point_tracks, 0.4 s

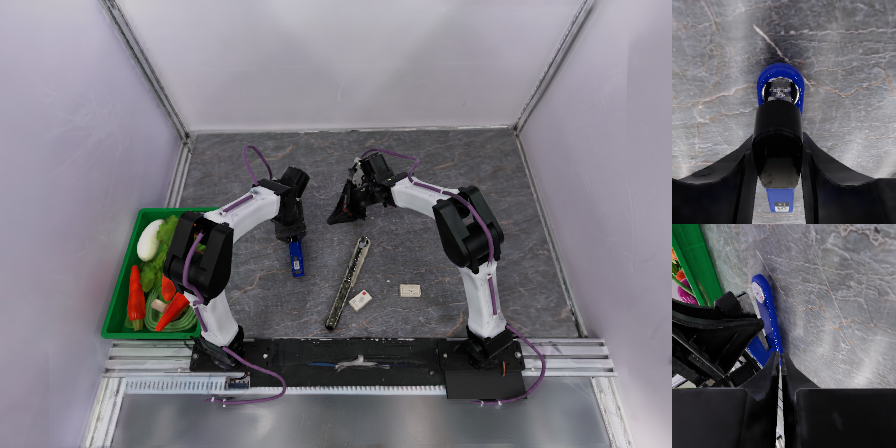R -11 -16 1036, -76 24 60, 64 42 64, 0. L -121 34 1038, -1 25 97, 99 -15 4, 28. Camera 963, -3 -49 -87
0: (366.6, 206.7, 0.963)
1: (329.7, 216.8, 1.029)
2: (334.3, 219.8, 1.042)
10: (287.8, 225.6, 0.922)
11: (301.4, 234.7, 1.039)
12: (284.6, 237.2, 1.037)

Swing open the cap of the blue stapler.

0: (360.7, 209.5, 0.983)
1: (324.8, 219.4, 1.049)
2: (329.4, 222.3, 1.062)
10: (293.6, 216.7, 0.926)
11: (304.8, 227.2, 1.042)
12: (297.9, 226.5, 1.044)
